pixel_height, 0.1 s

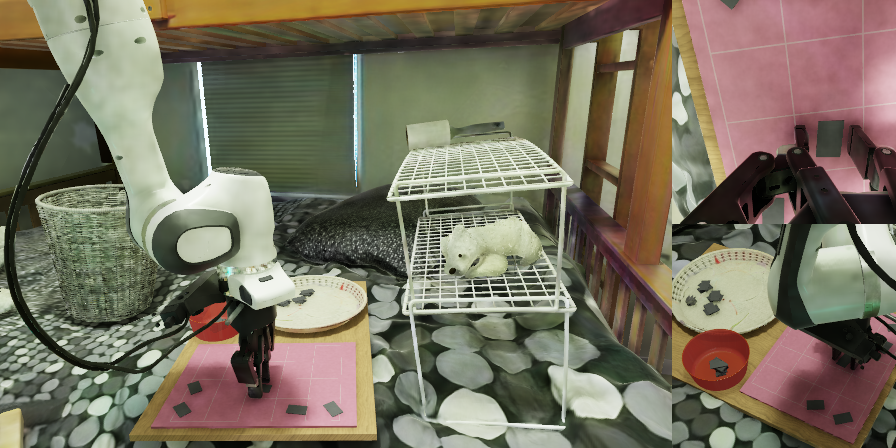R -141 455 626, 0 100 -1, 17 1 99, 36. Camera 488, -1 29 96, 100 4 0

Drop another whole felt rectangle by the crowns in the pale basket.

R261383033500500500501
